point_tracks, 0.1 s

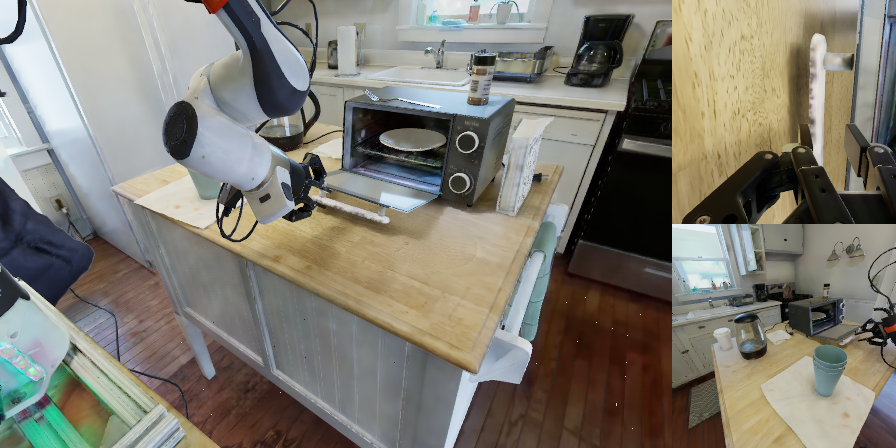R -28 -55 719, 49 18 85, 36 -93 -1, 31. Camera 404, -4 -85 -53
0: (287.3, 181.1, 0.617)
1: (318.1, 208.8, 0.719)
2: (326.8, 186.3, 0.718)

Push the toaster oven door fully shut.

0: (291.8, 184.1, 0.628)
1: (322.6, 210.0, 0.730)
2: (330.6, 187.9, 0.729)
